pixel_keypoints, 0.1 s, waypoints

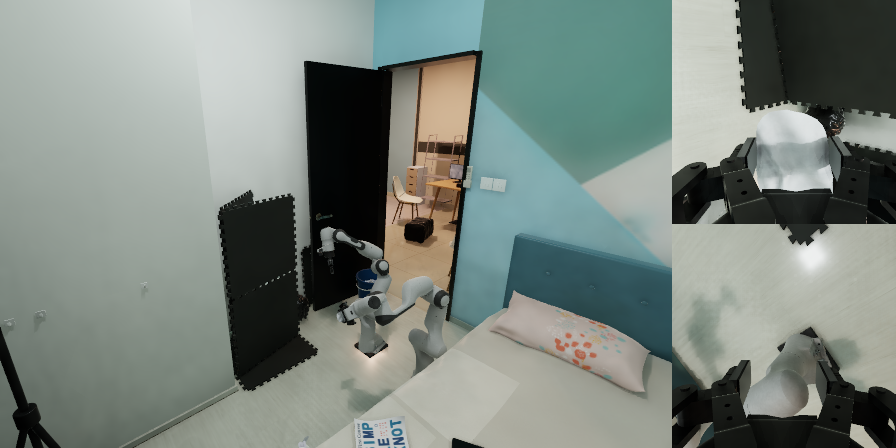R -30 357 2399, 16 99 -5, -3 5 100, 50. L 36 544 1879, -50 43 75, -42 -88 23, 54. Camera 1653, 0 -95 -30

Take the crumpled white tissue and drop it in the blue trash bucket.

R488555443492579438491580439 L517630500504633498508641502
